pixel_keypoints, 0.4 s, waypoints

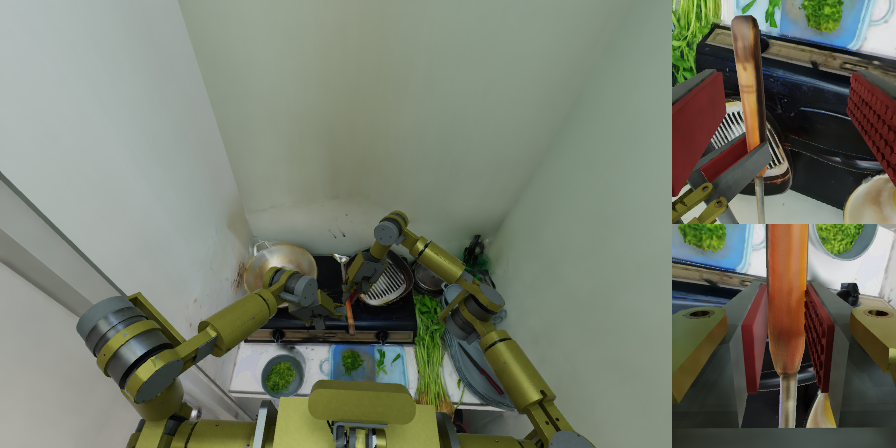R 43 252 1100, -37 74 56, -91 -15 -39, 17. L -10 294 992, 36 49 80, -92 30 23, 60. Camera 1361, 0 -65 -76

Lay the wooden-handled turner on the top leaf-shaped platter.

R540575520528604526524607528 L480626498483647500510637498
